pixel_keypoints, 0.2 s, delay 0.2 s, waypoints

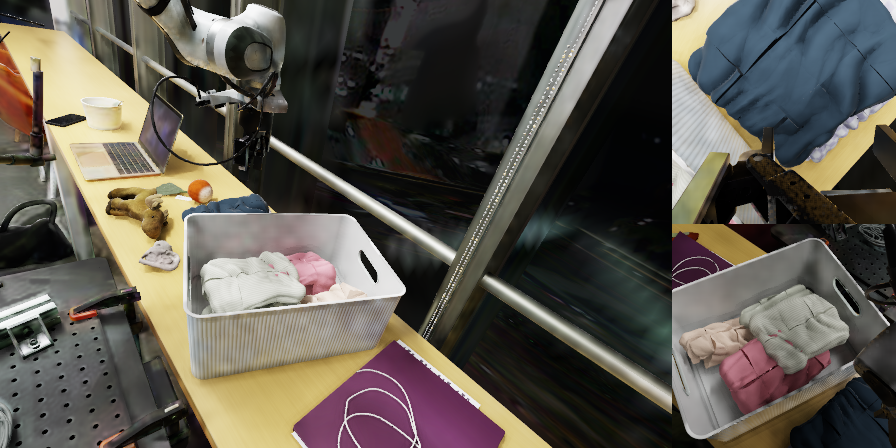R -209 -126 822, -21 84 49, 21 -46 87, 72. Camera 548, 21 -84 -49

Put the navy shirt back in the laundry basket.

R420357518406438513424419519
